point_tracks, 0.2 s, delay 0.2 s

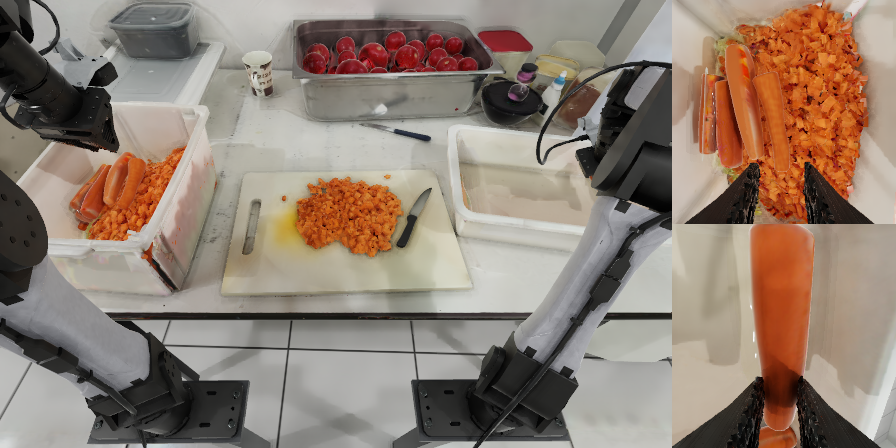R 552 -82 683, 44 52 73, 90 -20 -40, 23. L -360 -124 517, -3 33 94, 100 7 1, 30. Camera 562, 1 -61 -79
0: (616.3, 142.9, 0.595)
1: (593.3, 186.4, 0.692)
2: (619.1, 181.2, 0.675)
10: (40.1, 88.4, 0.403)
11: (119.0, 144.9, 0.517)
12: (86.7, 142.7, 0.516)

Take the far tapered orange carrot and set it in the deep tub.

0: (607.7, 124.8, 0.546)
1: (578.3, 171.4, 0.647)
2: (590.5, 170.4, 0.641)
10: (59.2, 77.5, 0.390)
11: (144.1, 139.8, 0.497)
12: (113.1, 140.7, 0.503)
